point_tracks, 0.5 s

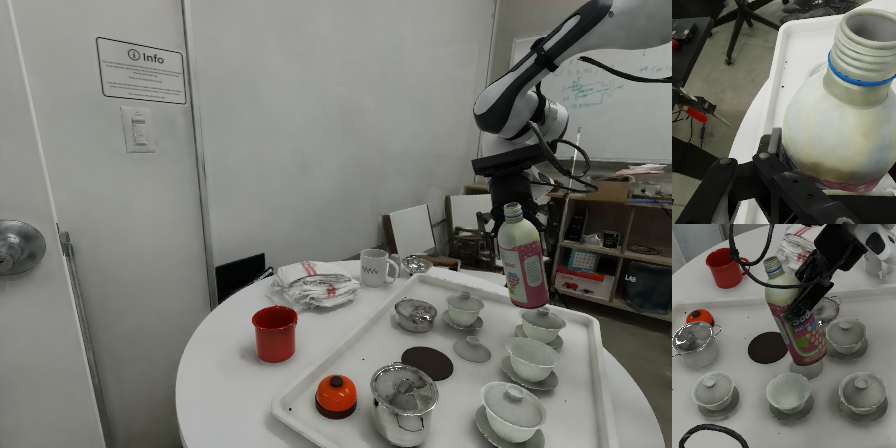R 335 53 590, -17 81 -56, -87 15 48, 67. Camera 435, 2 -97 -26
0: (511.6, 202.2, 0.658)
1: (548.6, 250.4, 0.570)
2: (494.4, 255.6, 0.611)

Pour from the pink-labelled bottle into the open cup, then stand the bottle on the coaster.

0: (536.0, 225.2, 0.648)
1: (570.2, 278.6, 0.570)
2: (539.8, 283.6, 0.594)
